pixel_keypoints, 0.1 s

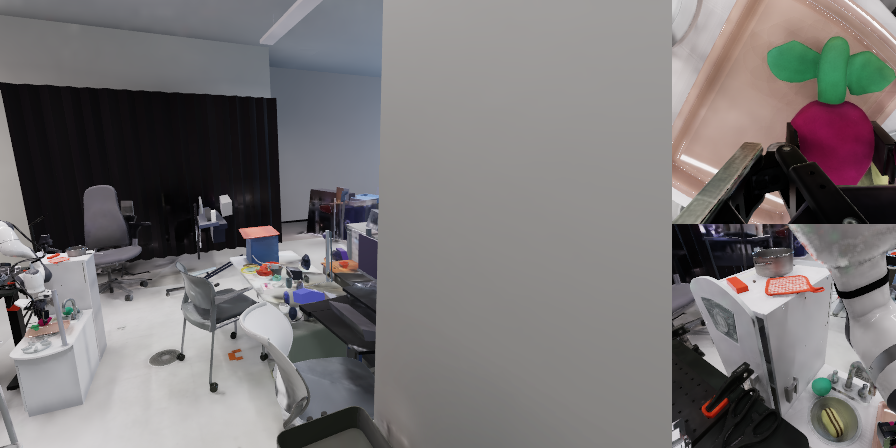R -1875 627 2223, -1 97 23, -90 -11 42, 51. Camera 790, 0 -98 -22

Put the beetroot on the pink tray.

R208624502212651506209650498
